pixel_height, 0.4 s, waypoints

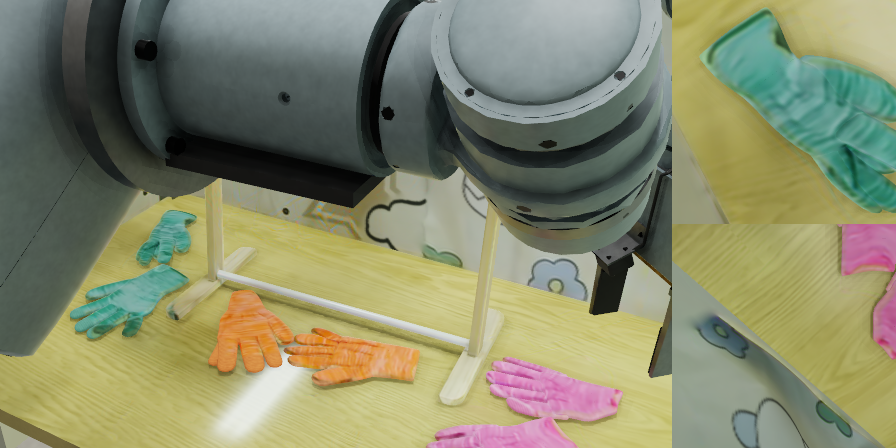R 281 435 593, -2 100 2, -27 -2 96, 88. L -287 548 1187, 14 94 30, 55 18 -82, 88. Camera 671, 0 48 88, 100 0 0

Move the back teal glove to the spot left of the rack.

R634330235500500500499 L170197077501460486499
